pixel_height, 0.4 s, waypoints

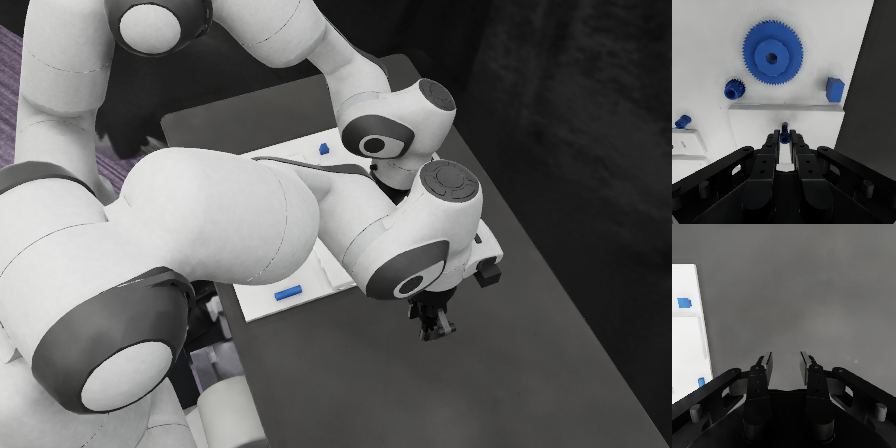R 127 953 524, 0 100 0, 36 0 -93, 32. L 48 1077 787, -32 94 -8, 36 4 -93, 11. Camera 1140, 0 80 59, 100 0 0

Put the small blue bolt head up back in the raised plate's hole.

R422321187500500500499 L364231053500500500489
